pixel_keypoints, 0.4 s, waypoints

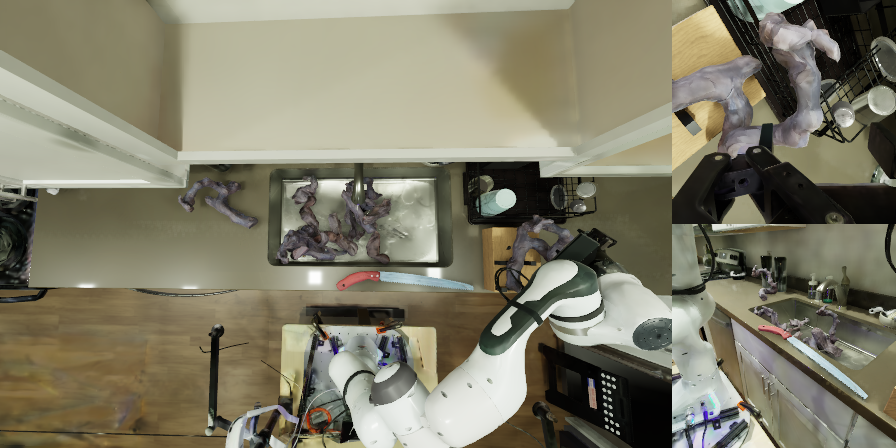R 638 50 797, 27 -40 87, 40 -78 -48, 70. Camera 1150, -6 -10 -99

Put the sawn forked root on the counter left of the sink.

R746550549715535539738502546
